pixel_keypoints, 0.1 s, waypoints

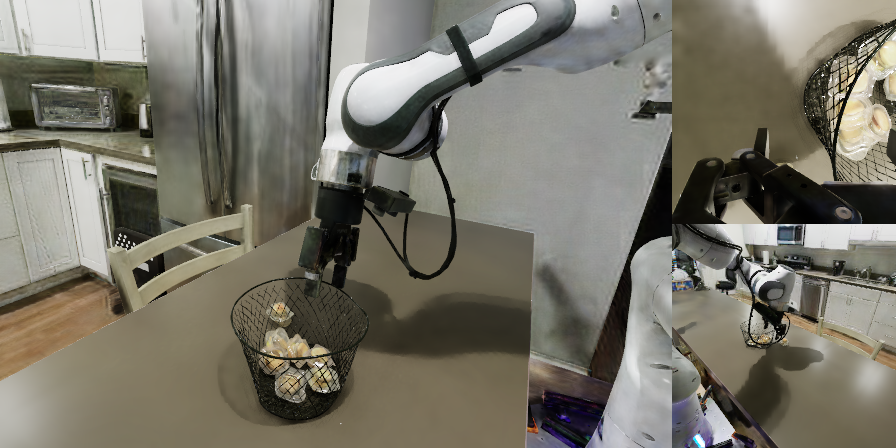R -18 108 611, -17 98 9, -42 1 -91, 88. Camera 400, 6 -94 -33

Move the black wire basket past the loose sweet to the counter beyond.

R499498496493604460476614537
